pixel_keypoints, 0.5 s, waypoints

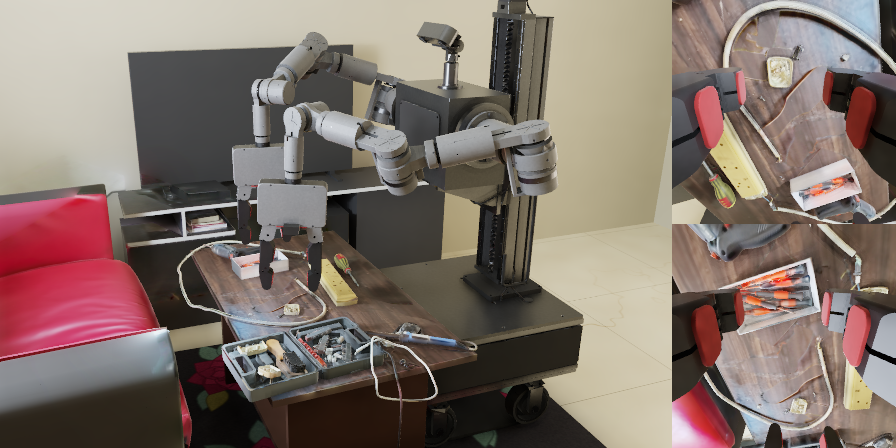R -214 39 2113, 1 94 35, 99 -6 16, 106. L -123 159 1855, -5 93 37, -100 -6 2, 106. Camera 870, 0 -94 -34

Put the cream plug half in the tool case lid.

R429464500412521500450517500 L458527503433585502480589504
